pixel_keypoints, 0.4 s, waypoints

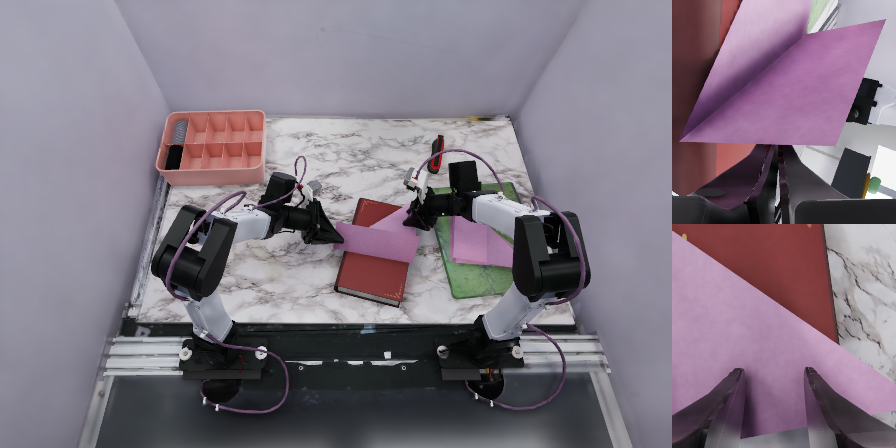R 194 -22 1020, -77 3 64, 36 -81 47, 33. L 7 33 948, 90 16 41, 43 -50 -75, 0. Camera 946, 1 -49 -87

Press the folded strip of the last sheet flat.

R612492511569508514573490512 L483496504524505522520511520
